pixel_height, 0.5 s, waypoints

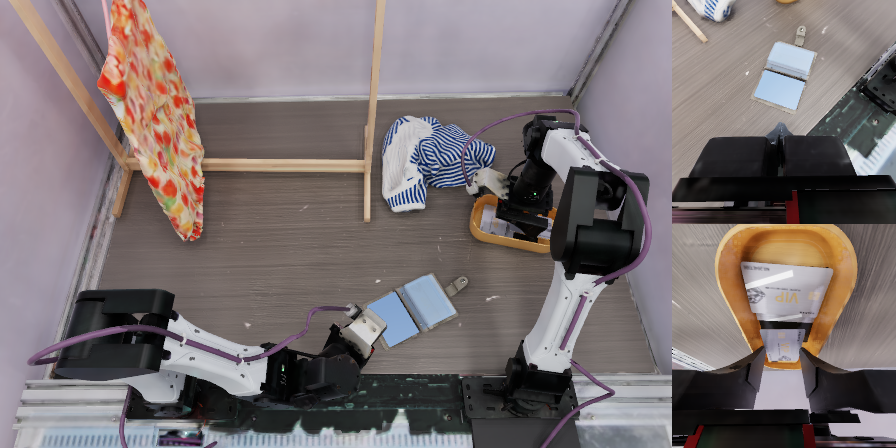R 383 913 521, -3 100 -6, 26 6 96, 54. L 30 902 261, 61 48 63, 72 0 -70, 0. Camera 960, -2 87 50, 100 3 0

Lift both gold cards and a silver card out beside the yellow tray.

R535213074505500499496 L365344057
